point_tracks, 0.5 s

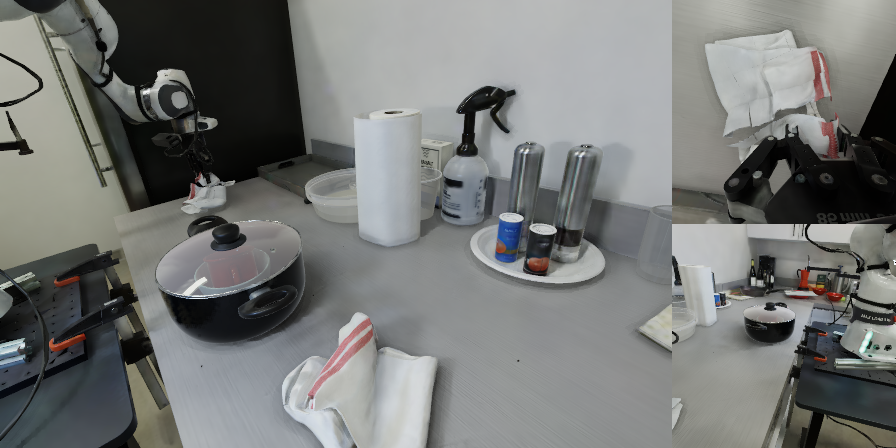R -445 -146 1134, 11 89 45, -73 -24 65, 44. Camera 387, -9 -90 -43
0: (194.0, 145.7, 1.080)
1: (209.2, 182.4, 1.114)
2: (200.3, 179.4, 1.155)

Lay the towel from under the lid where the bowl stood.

0: (198.4, 151.1, 1.104)
1: (209.6, 186.1, 1.148)
2: (206.2, 185.0, 1.164)
